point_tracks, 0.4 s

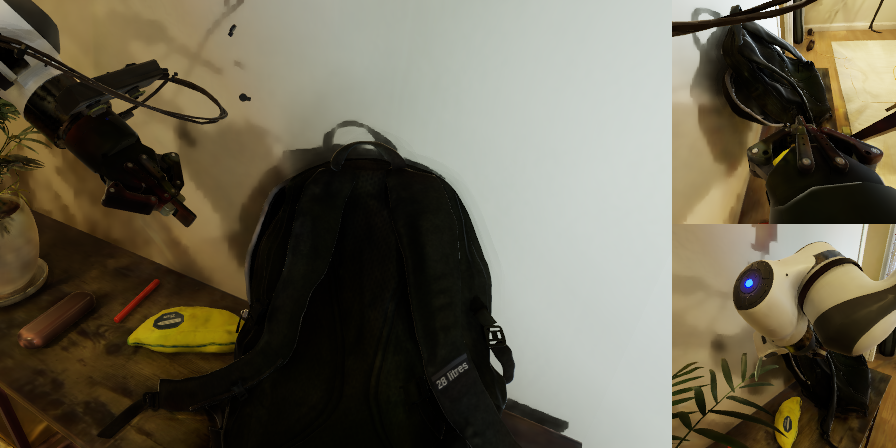R -200 -10 578, 72 69 11, -37 51 -78, 0. Camera 546, 3 -88 -48
0: (115.3, 152.2, 0.565)
1: (189.8, 212.5, 0.586)
2: (180.1, 220.0, 0.570)

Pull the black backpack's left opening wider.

0: (129.9, 165.5, 0.598)
1: (204.8, 216.0, 0.617)
2: (197.4, 222.4, 0.600)
